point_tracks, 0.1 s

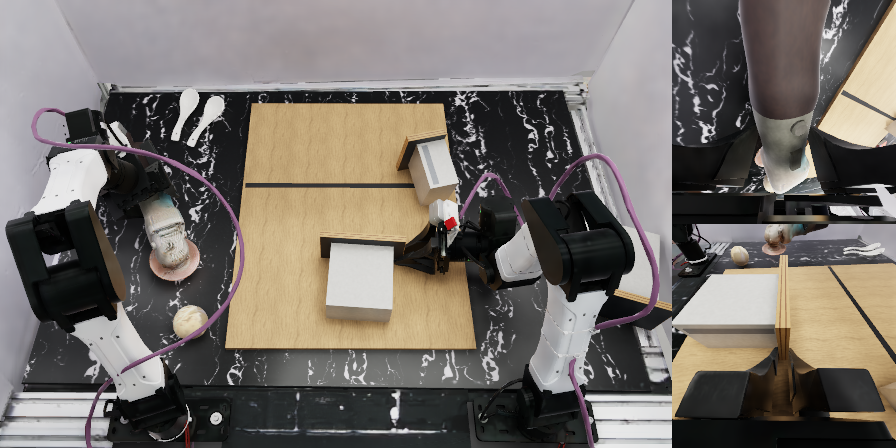R 125 59 1040, -99 0 14, 8 -85 51, 13. L -349 -46 1045, 13 7 99, 86 -50 -8, 75. Camera 953, 0 -51 -86
0: (465.0, 255.3, 1.022)
1: (401.0, 262.5, 1.031)
2: (401.2, 247.3, 1.048)
10: (123.3, 192.1, 0.926)
11: (176.2, 187.8, 1.041)
12: (135.4, 212.7, 1.049)

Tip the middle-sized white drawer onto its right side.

0: (465.0, 255.3, 1.023)
1: (401.1, 259.4, 1.034)
2: (401.2, 250.3, 1.045)
10: (129.2, 203.9, 0.946)
11: (177.0, 207.0, 1.058)
12: (155.5, 221.6, 1.065)
